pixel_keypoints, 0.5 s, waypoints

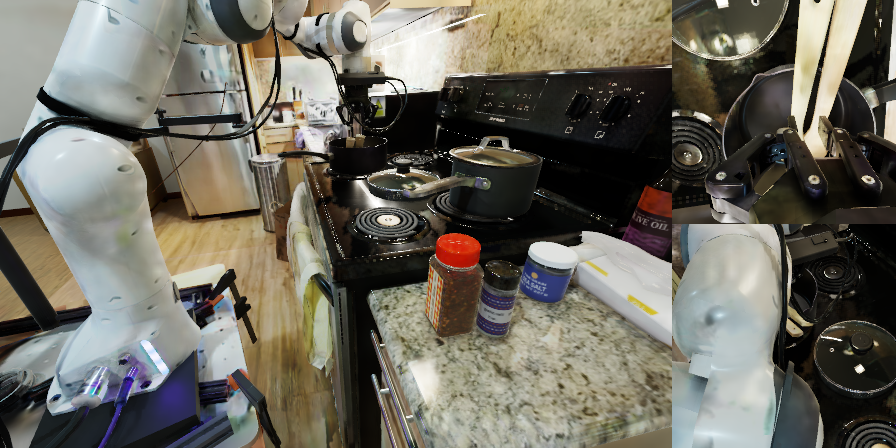R 70 -294 944, 5 90 43, -100 5 0, 29. Camera 354, -6 -89 -45

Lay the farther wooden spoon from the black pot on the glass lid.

R522334533529389533517390534
